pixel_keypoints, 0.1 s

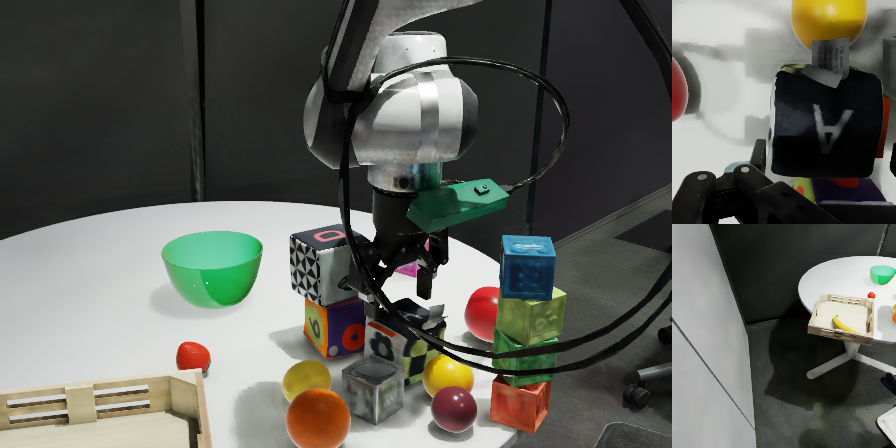R 80 108 1074, -1 93 36, -77 22 -59, 88. Camera 568, 0 -93 -36

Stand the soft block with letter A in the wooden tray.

R567529511592639510532677511
